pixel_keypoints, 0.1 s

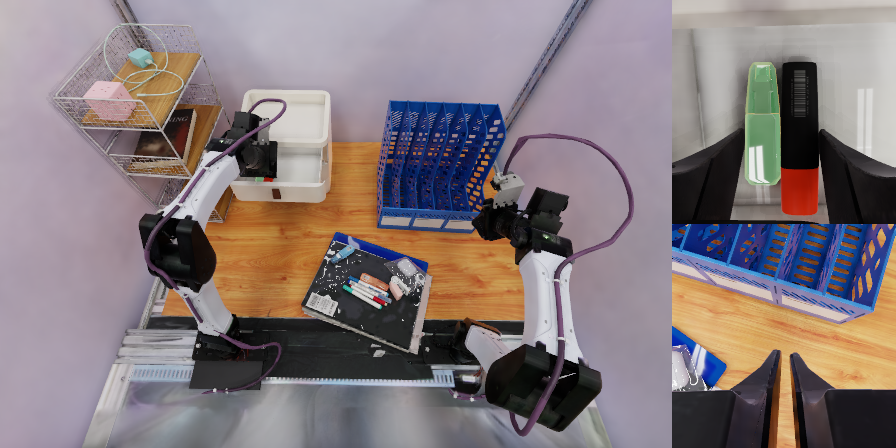R 374 -8 773, -19 -38 91, 97 -21 12, 8. L -213 -155 878, 5 -15 99, 100 4 -5, 52. Camera 860, -1 -51 -86

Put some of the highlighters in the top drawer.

R673524500636496500644494499 L418420512445420510417419509
